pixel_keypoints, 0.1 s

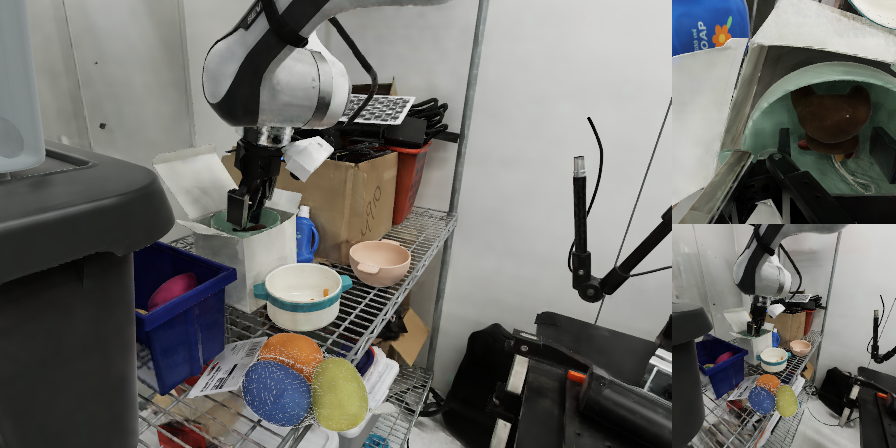R -159 5 678, -27 83 48, -23 43 -87, 61. Camera 372, 3 -93 -36

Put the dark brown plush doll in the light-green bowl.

R429369459425456461407481464
